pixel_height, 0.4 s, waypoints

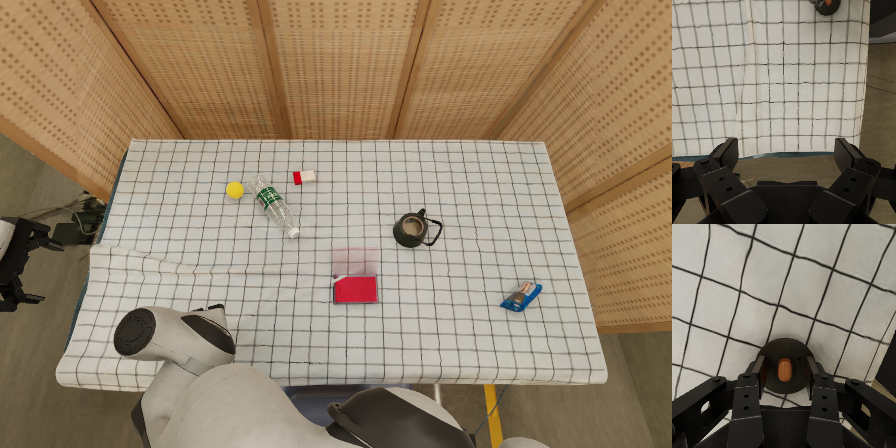R -302 828 25, 1 100 -1, 29 -1 -96, 34. L -520 559 130, 1 100 -1, -5 -1 -100, 85. Camera 862, 0 93 38, 100 0 0

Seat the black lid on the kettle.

R213339033500500500501 L047273304
